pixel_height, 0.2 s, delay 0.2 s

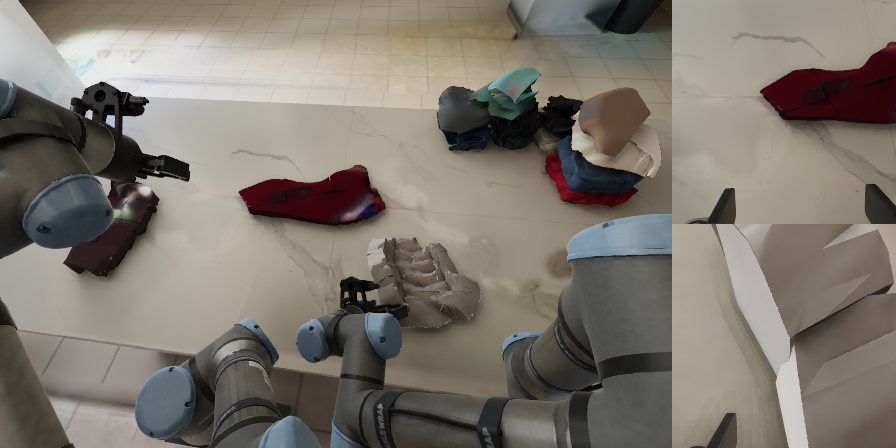R 110 824 275, 58 67 45, 81 -53 -26, 87. L -353 450 416, 7 88 48, 99 -1 -13, 87. Camera 875, -3 84 54, 100 4 0

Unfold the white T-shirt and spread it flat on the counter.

R387304049500500504501 L168175425500500500499
